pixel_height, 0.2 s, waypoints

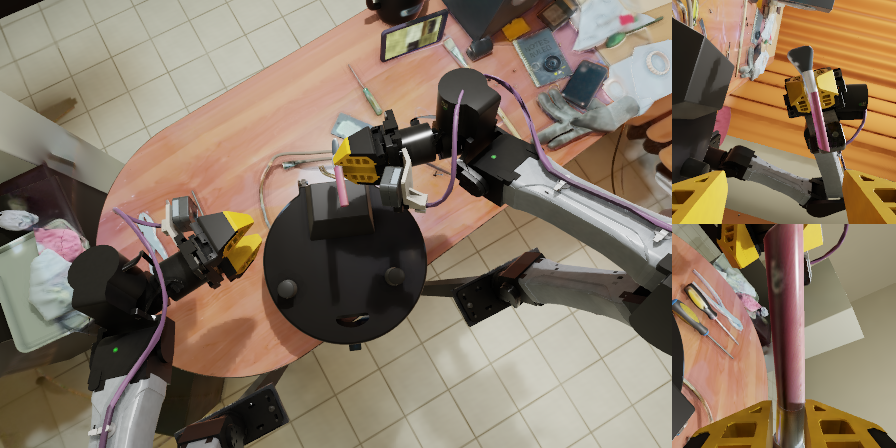R 10 511 184, -97 15 -21, -23 -87 43, 11. L -127 516 83, 80 16 57, 0 -96 27, 56. Camera 775, 0 98 18, 100 0 0

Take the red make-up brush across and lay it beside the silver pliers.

R326170280514486515489 L257229283510506496501
